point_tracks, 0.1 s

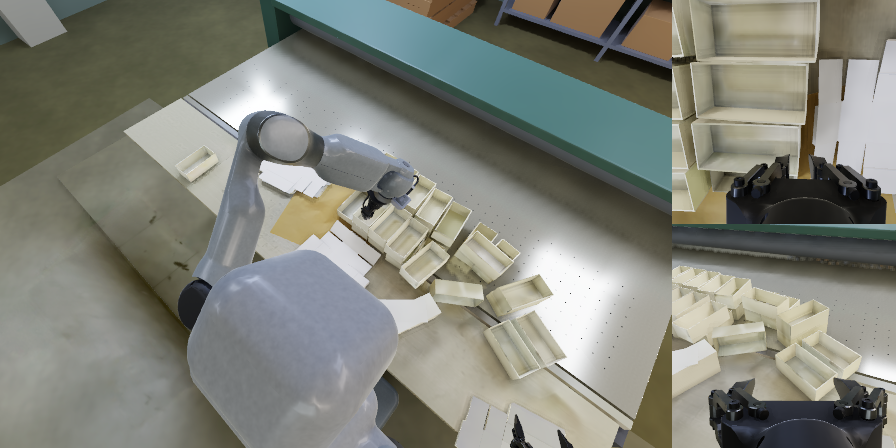R 442 441 705, 26 -38 89, 95 28 -16, 89. L 107 -27 1097, -12 33 94, -65 68 -33, 23. Camera 1092, 0 -52 -86
0: (556.9, 484.9, 0.599)
1: (511.7, 415.6, 0.714)
2: (563.8, 434.3, 0.697)
10: (375.6, 202.2, 0.985)
11: (363.3, 220.3, 1.090)
12: (371.2, 211.8, 1.104)

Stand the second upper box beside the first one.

10: (374.2, 203.4, 0.994)
11: (362.4, 221.3, 1.100)
12: (370.5, 212.5, 1.114)
